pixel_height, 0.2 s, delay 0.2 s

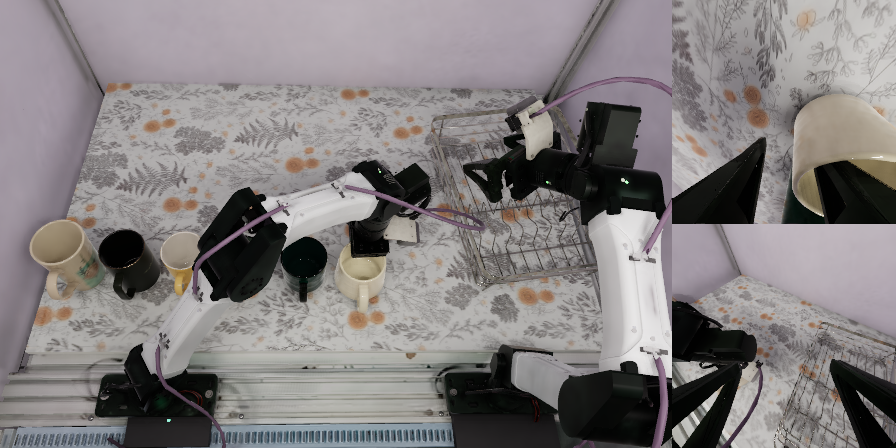R 276 615 495, -51 55 66, 80 1 60, 93. L 96 877 476, -2 98 18, 8 18 -98, 49. Camera 939, 4 86 51, 100 -4 0

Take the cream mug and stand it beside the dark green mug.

R494157316497503497501 L361244060497501503501
